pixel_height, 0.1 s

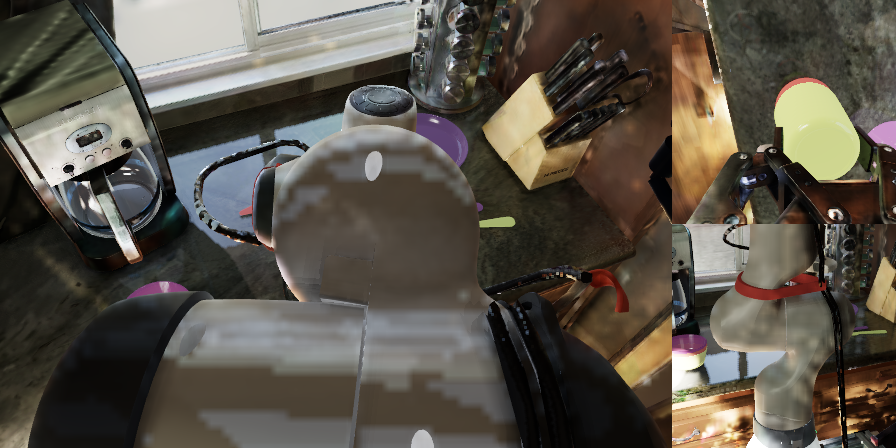R 53 720 448, 1 100 0, -25 0 97, 63. Camera 1007, 0 80 60, 100 0 0

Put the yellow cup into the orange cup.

R369267282499500502460
